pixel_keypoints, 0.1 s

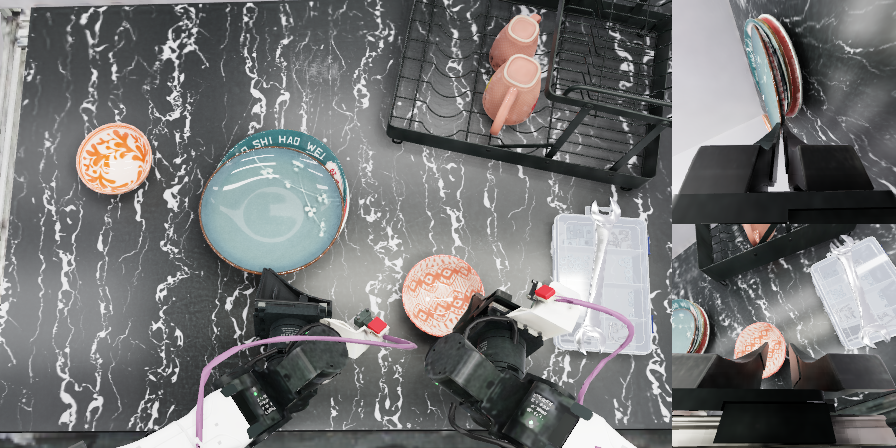R 209 109 915, 24 -67 71, 88 45 13, 35. L -88 78 950, 4 -69 72, -3 72 69, 5. Camera 1025, 0 -25 -97

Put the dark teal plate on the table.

R647730500638608500670633500 L428695500439608511436568488
